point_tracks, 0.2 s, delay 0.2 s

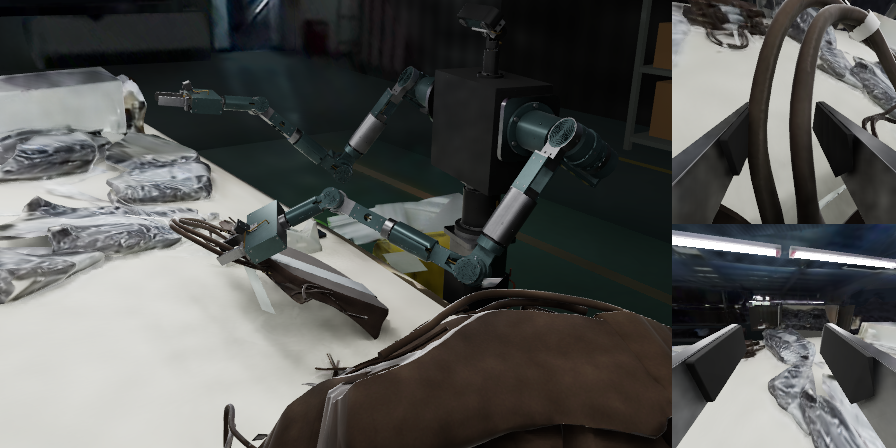R -482 -347 2069, -93 0 -36, -34 -33 88, 60. L -257 66 1724, -87 44 21, -6 -54 84, 45. Camera 894, 0 -94 -34
0: (205.0, 101.3, 2.112)
1: (163.8, 101.3, 2.034)
2: (160.0, 96.1, 2.104)
10: (269.1, 229.8, 1.699)
11: (225.5, 244.7, 1.751)
12: (223.8, 260.7, 1.697)

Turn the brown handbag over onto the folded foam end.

0: (205.0, 101.3, 2.112)
1: (163.7, 101.2, 2.034)
2: (160.0, 96.0, 2.105)
10: (268.4, 238.7, 1.703)
11: (225.9, 260.2, 1.741)
12: (225.4, 265.8, 1.723)
